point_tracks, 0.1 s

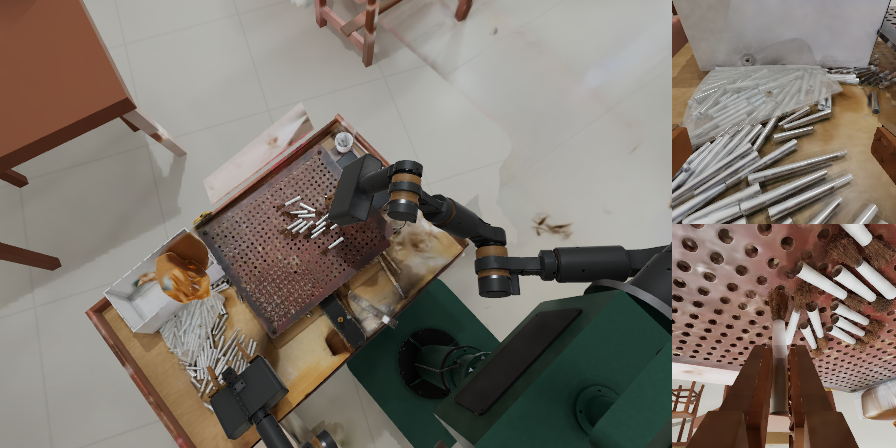R -13 -55 935, -50 14 85, -28 91 -32, 6. L -248 304 892, -62 -58 53, 76 -63 20, 72. Camera 1016, 0 -26 -96
0: (358.7, 189.7, 0.832)
1: (332.3, 195.8, 0.939)
2: (329.1, 205.5, 0.931)
10: (252.8, 402.9, 0.828)
11: (242.2, 345.1, 0.901)
12: (209.0, 373.5, 0.883)

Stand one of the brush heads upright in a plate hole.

0: (358.8, 189.5, 0.834)
1: (331.9, 196.1, 0.940)
2: (329.4, 204.0, 0.933)
10: (252.6, 402.5, 0.827)
11: (242.0, 344.7, 0.900)
12: (208.8, 373.1, 0.882)
